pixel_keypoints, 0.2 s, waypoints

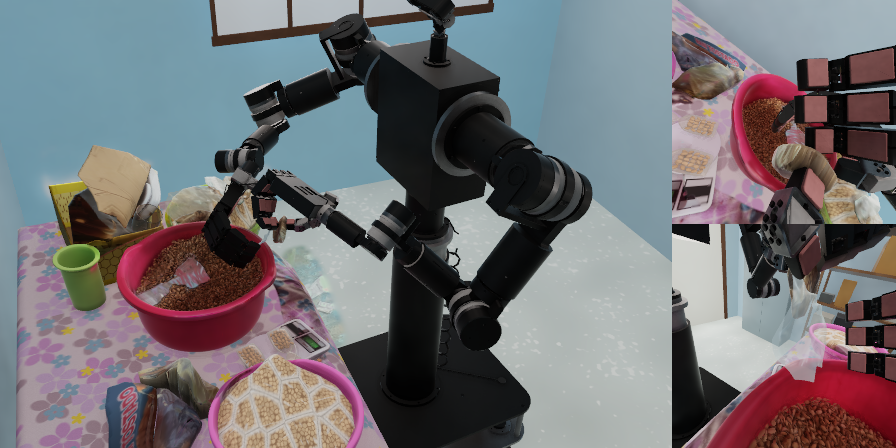R -191 6 1860, 51 4 -86, -21 97 -8, 82, tips -29 89 164, -5 175 198, -7 199 174, -6 218 145. L -155 -4 1820, -19 2 98, 97 13 19, 11, tips -22 -99 155, -32 -119 139, -40 -126 105, -39 -144 80. Base. Camera 1367, 0 -83 -56

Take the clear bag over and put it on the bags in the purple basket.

R398487493424467496410516492t500500500m500500500r501500500 L446512483444516483435514484t500500500i500500500m500499501r500500500 B500500500
